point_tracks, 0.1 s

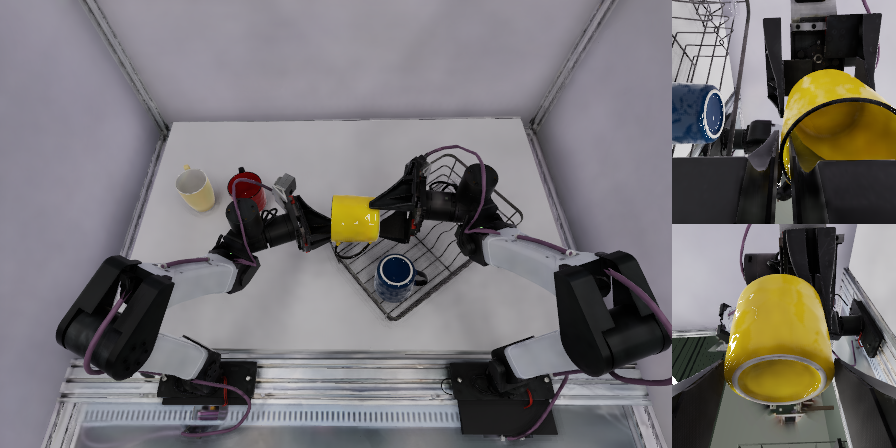R 73 -15 702, -99 -9 9, 3 53 85, 86. L 9 7 740, 94 -30 18, 0 -51 -86, 6. Camera 858, -3 -50 -86
0: (439.7, 221.9, 0.691)
1: (376.5, 199.4, 0.657)
2: (373.2, 230.7, 0.747)
10: (282.1, 246.1, 0.719)
11: (340.6, 224.2, 0.729)
12: (340.4, 230.8, 0.751)

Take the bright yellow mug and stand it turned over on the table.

0: (444.8, 221.5, 0.689)
1: (379.7, 203.0, 0.659)
2: (379.1, 231.6, 0.751)
10: (257.0, 243.1, 0.710)
11: (316.6, 223.8, 0.736)
12: (315.9, 228.9, 0.753)
